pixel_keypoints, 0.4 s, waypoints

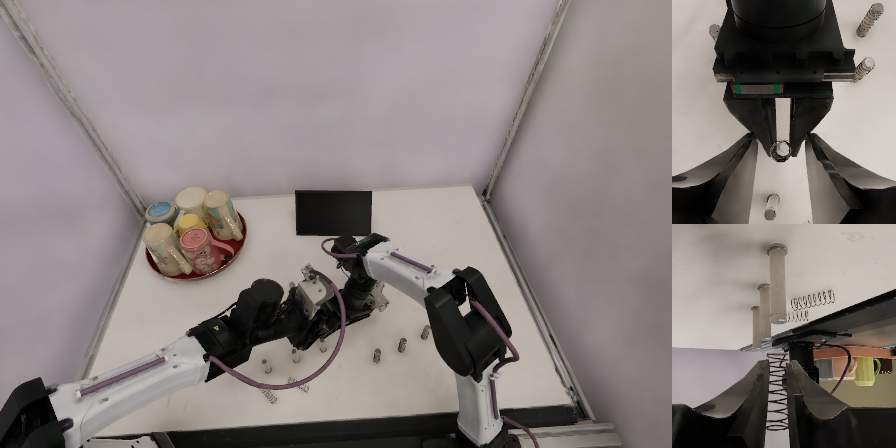R -26 243 808, -37 80 47, 55 60 -58, 14. L -34 210 763, 72 -2 69, 55 62 -56, 36. Camera 859, -3 -66 -75

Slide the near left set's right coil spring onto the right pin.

R510606500487655496492666506 L437670511488662517478640506
